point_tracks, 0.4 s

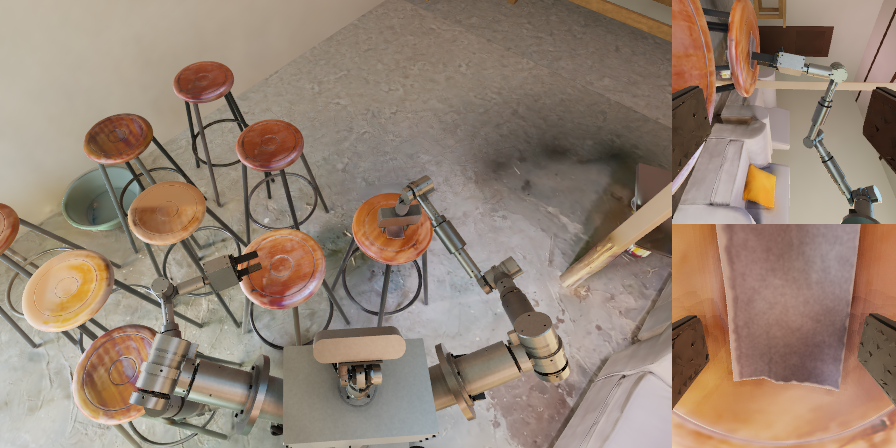R 228 15 1570, 0 37 93, 99 -11 4, 78. L -274 126 1376, 91 -34 23, 1 -54 -84, 78. Camera 2144, 0 -53 -85
0: (398.9, 216.0, 1.459)
1: (382.0, 229.1, 1.568)
2: (406.8, 226.4, 1.572)
10: (221.5, 274.0, 1.348)
11: (253.5, 254.1, 1.335)
12: (257.9, 267.3, 1.417)

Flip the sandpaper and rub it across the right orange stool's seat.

0: (403.6, 212.8, 1.380)
1: (385.5, 226.7, 1.490)
2: (411.7, 224.1, 1.494)
